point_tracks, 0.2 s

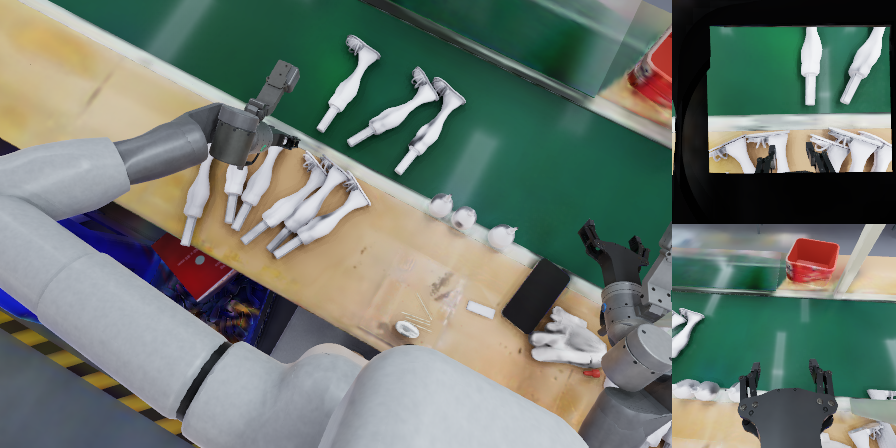R 472 17 771, 31 -62 72, 93 36 -8, 72. L -112 -183 928, 18 -20 96, 91 42 -9, 46. Camera 962, 0 -20 -98
0: (622.9, 284.3, 0.684)
1: (585.8, 224.3, 0.775)
2: (638.5, 244.0, 0.767)
10: (261.7, 135.6, 0.812)
11: (296.0, 141.4, 0.925)
12: (267.3, 128.6, 0.930)

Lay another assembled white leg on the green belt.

10: (251.1, 147.8, 0.808)
11: (286.8, 151.9, 0.921)
12: (257.7, 139.1, 0.927)
